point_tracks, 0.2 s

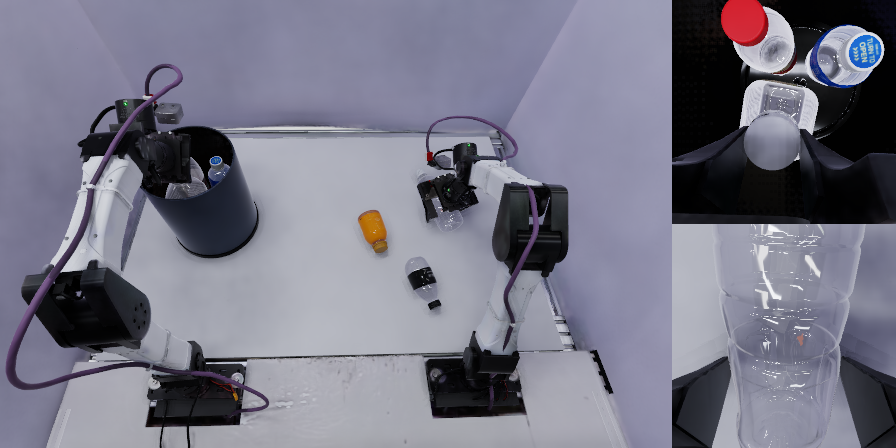R 305 -33 999, -13 23 96, 93 -29 20, 87. L -354 -108 782, -8 -12 99, 100 1 8, 38. Camera 856, 1 -52 -85
0: (462.6, 200.1, 0.884)
1: (425.9, 218.0, 0.989)
2: (458.5, 207.2, 1.010)
10: (155.0, 175.0, 0.663)
11: (191.6, 176.2, 0.784)
12: (164.6, 175.8, 0.779)

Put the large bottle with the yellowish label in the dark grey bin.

0: (462.7, 199.5, 0.883)
1: (426.0, 217.4, 0.988)
2: (458.7, 206.6, 1.009)
10: (152.3, 174.8, 0.656)
11: (181.0, 174.9, 0.775)
12: (171.7, 174.6, 0.773)
